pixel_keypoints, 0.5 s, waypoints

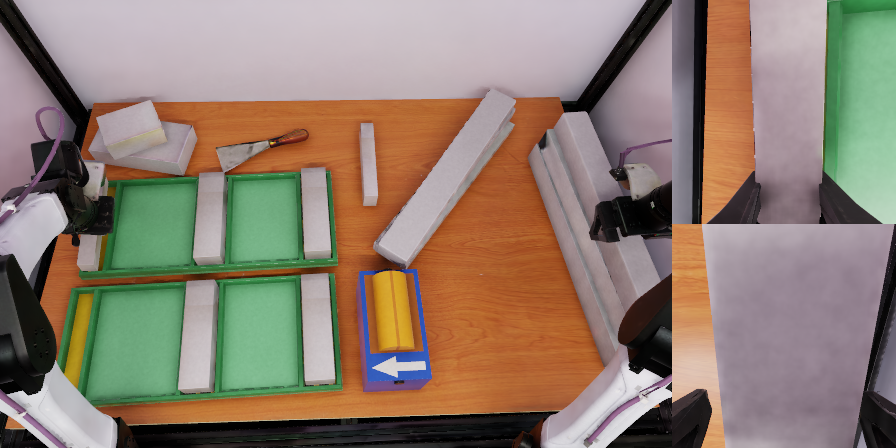R 489 14 836, -6 35 94, 99 -6 9, 77. L -458 -9 904, -27 10 96, 96 4 26, 24. Camera 870, 2 -47 -88

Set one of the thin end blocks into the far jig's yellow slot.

R827469501752508505808501501 L249485511275499509254498511
